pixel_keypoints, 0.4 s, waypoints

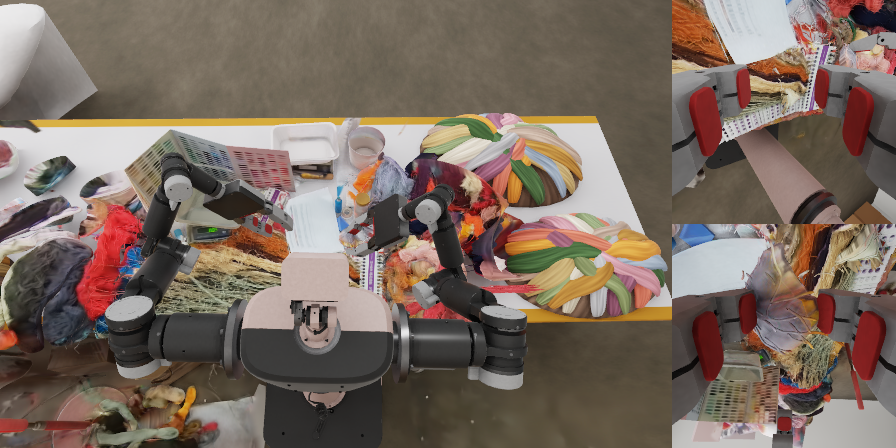R 52 62 1379, -57 34 75, -4 90 -44, 56. L -183 14 1294, 52 39 76, 85 -22 -48, 69. Camera 1473, 1 -46 -89

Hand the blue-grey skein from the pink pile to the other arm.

R532506502508510497509535500 L427484506464500499441511506
